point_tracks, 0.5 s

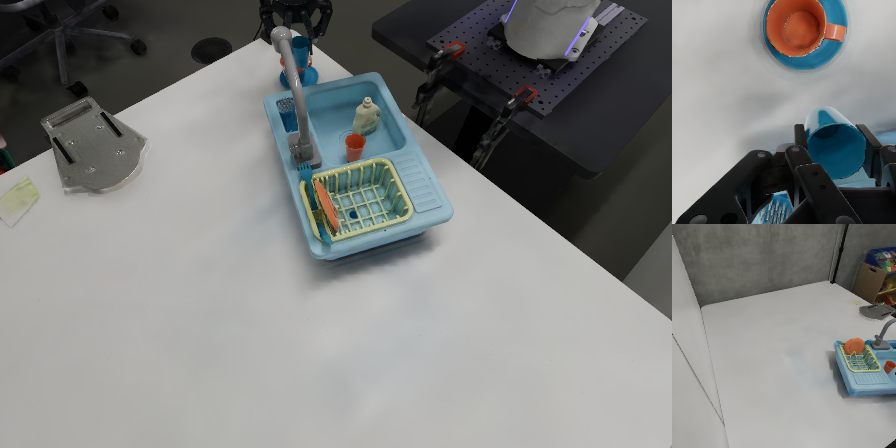R -75 -366 759, 0 44 90, 99 -11 5, 40. Camera 657, 1 -46 -89
0: (293.9, -9.6, 0.651)
1: (285.6, 50.0, 0.758)
2: (314.5, 47.5, 0.761)

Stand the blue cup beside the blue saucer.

0: (261.6, 38.7, 0.731)
1: (262.2, 87.4, 0.836)
2: (279.4, 84.9, 0.840)
